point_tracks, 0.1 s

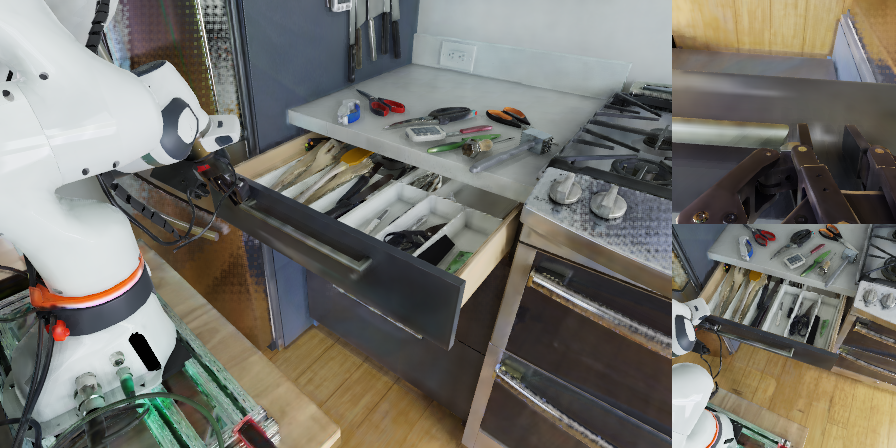R -217 -50 959, 28 61 74, -76 -32 56, 30. Camera 412, -2 -82 -57
0: (213.6, 164.2, 0.870)
1: (247.1, 205.3, 0.945)
2: (233.2, 198.8, 0.972)

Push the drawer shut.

0: (227.8, 149.5, 0.905)
1: (259.8, 186.0, 0.990)
2: (245.8, 178.5, 1.016)
